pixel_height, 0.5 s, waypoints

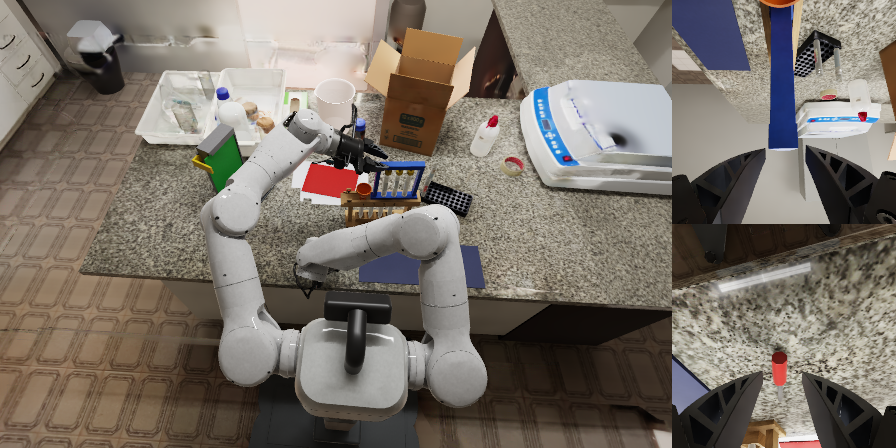R -9 1038 524, 12 90 42, -96 -1 29, 34. L 153 775 713, 89 45 2, -2 0 100, 45. Camera 1079, 1 84 54, 100 -1 0

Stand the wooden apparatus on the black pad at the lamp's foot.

R331261011499499499499 L395166288500500500496
